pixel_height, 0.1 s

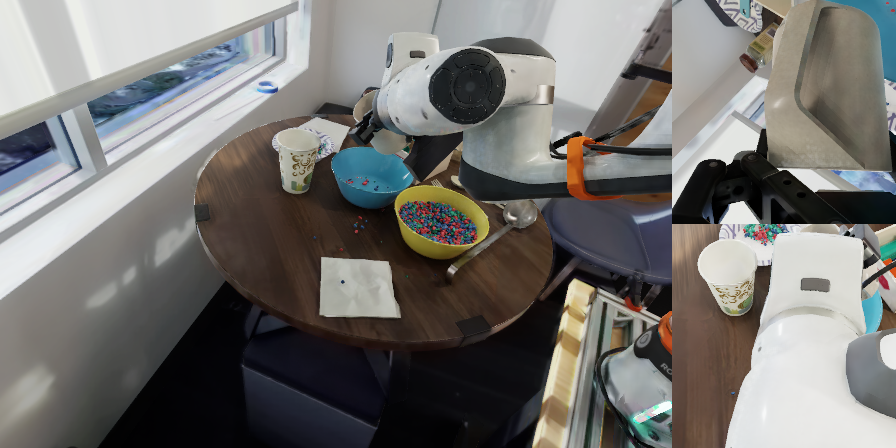R 107 278 649, -9 49 87, -63 64 -43, 79. Camera 471, 8 65 76, 99 -12 0

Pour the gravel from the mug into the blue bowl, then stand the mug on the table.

R382115186502497480459
